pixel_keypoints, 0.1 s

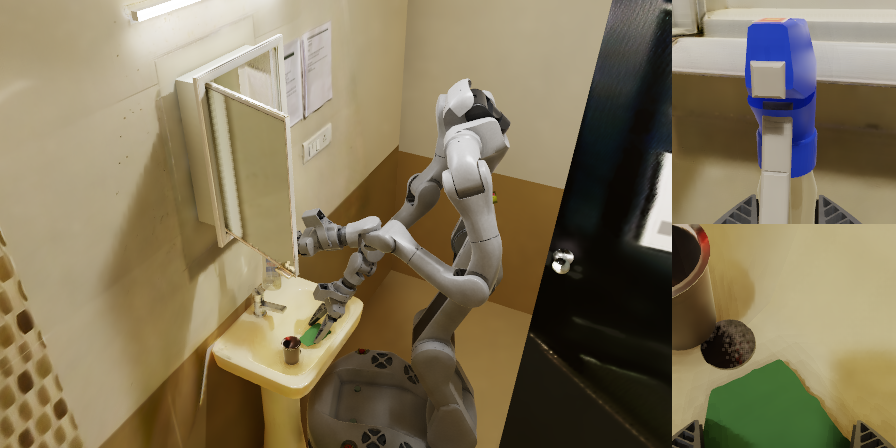R -80 399 2195, -51 77 38, -24 -55 80, 83. L -205 62 1826, -92 11 38, 26 -54 80, 31. Camera 1474, 0 -83 -56

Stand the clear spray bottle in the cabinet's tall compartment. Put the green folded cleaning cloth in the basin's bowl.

R493625499481678495474644502 L470510489438511488435516502
